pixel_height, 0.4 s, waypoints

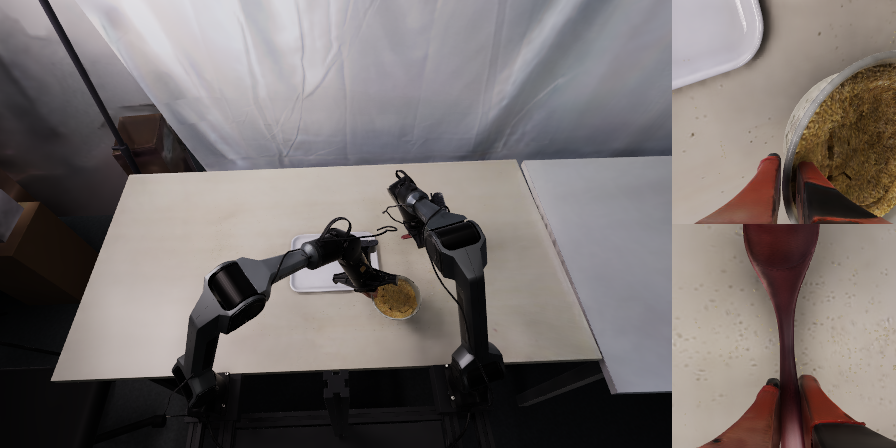R 232 914 587, 36 93 1, 7 -1 -100, 11. L 77 874 385, 35 93 -11, 91 -37 -21, 5. Camera 966, -2 82 57, 100 2 0

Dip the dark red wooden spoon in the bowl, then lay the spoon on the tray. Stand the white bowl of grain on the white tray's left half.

R421234052500500500489 L320267089500461499495
